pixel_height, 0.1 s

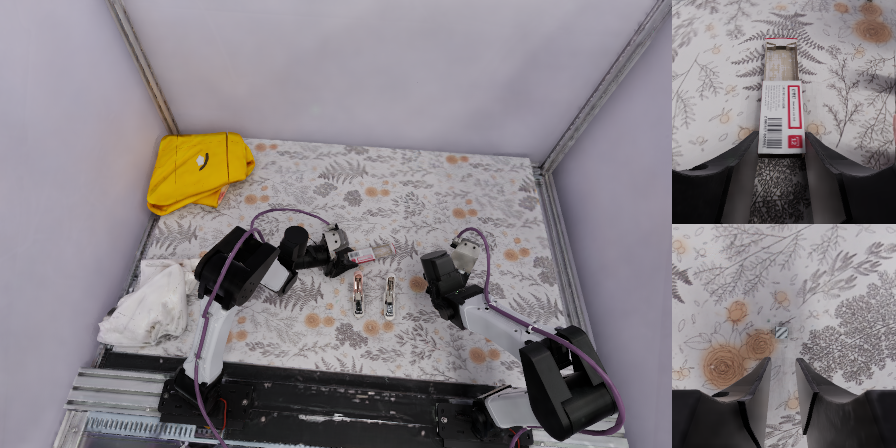R 288 945 394, 31 70 64, 90 -1 -43, 23. L 60 970 481, 94 22 26, 26 1 -97, 37. Camera 987, 1 86 52, 100 -2 0

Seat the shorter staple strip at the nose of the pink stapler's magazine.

R446281052506507497501 L352257018500500500498
